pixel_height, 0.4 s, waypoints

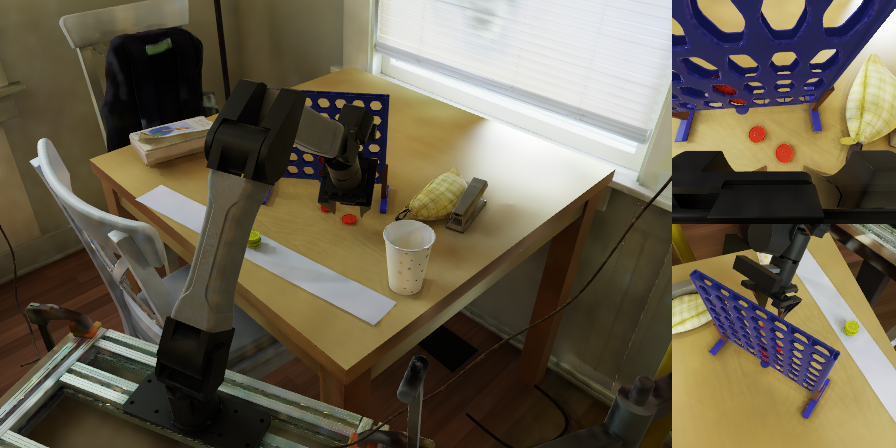R 25 685 991, 12 78 62, 98 0 -20, 53. Camera 726, 0 59 81, 100 0 0

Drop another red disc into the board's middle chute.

R349212025496499500499
